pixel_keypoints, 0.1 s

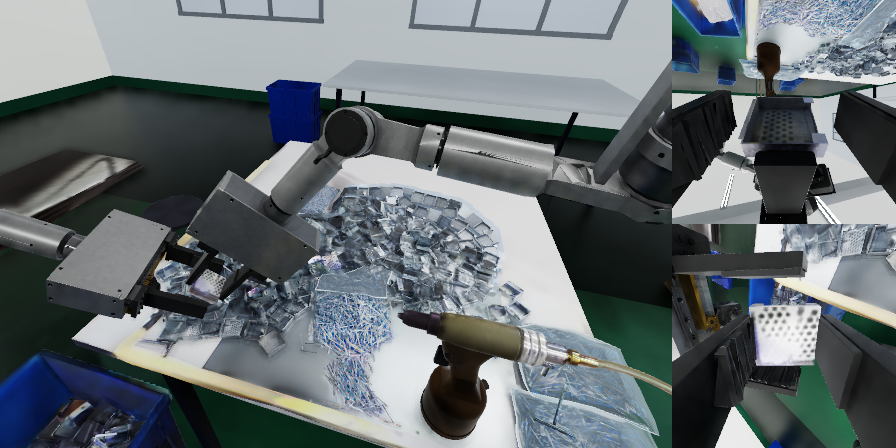R -182 83 467, -66 60 45, 75 52 40, 40. L -192 91 474, 90 34 27, -1 -60 80, 72. Base. Camera 624, 3 -81 -59

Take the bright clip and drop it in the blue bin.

R421512500362573505392596495 L284554500379561495362627506 B500500500
